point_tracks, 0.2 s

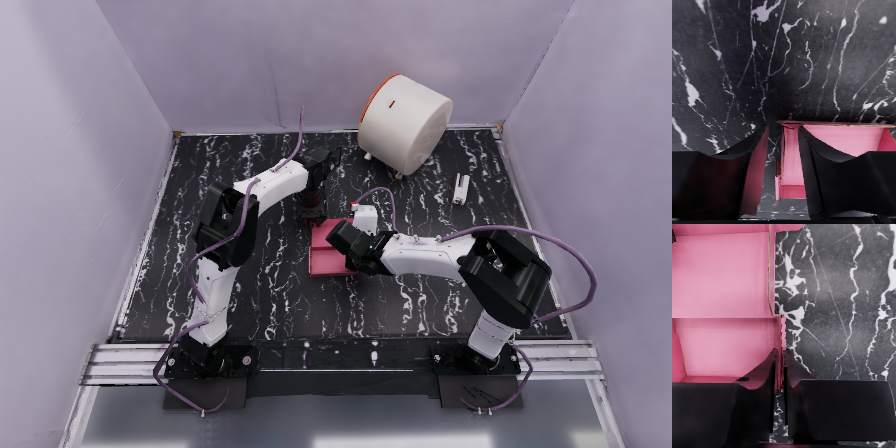R 55 88 908, -6 -12 99, 100 -1 6, 6. L -70 -8 970, -3 32 95, 100 -5 5, 33. Camera 856, 0 -51 -86
0: (362.3, 267.7, 0.789)
1: (351.4, 256.7, 0.907)
2: (361.0, 256.6, 0.908)
10: (309.9, 205.9, 0.856)
11: (320.8, 220.9, 0.971)
12: (302.6, 221.8, 0.969)

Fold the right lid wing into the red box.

0: (362.3, 267.7, 0.789)
1: (352.2, 256.7, 0.907)
2: (360.4, 256.6, 0.908)
10: (310.7, 204.5, 0.867)
11: (322.3, 218.8, 0.982)
12: (304.1, 219.5, 0.981)
